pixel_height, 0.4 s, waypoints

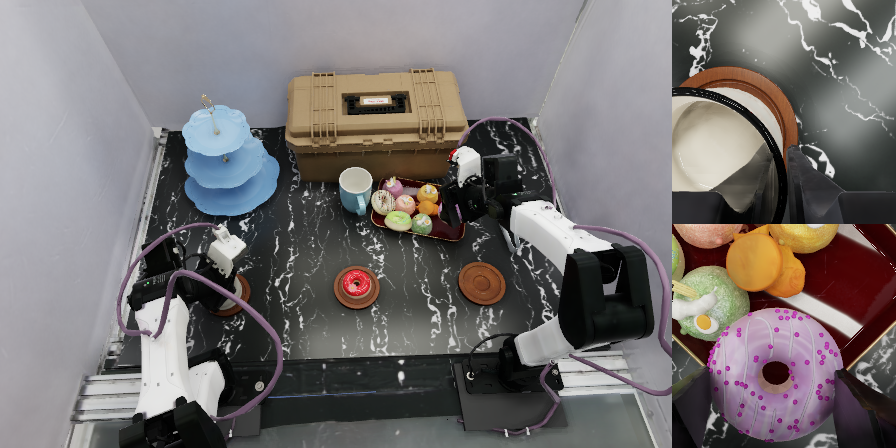R 262 833 543, -36 71 60, 86 0 52, 61. L -247 829 343, 45 73 52, 75 0 -66, 7. Camera 934, -2 86 52, 100 2 0

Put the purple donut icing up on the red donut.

R455208100500500500485 L232289099501503499493
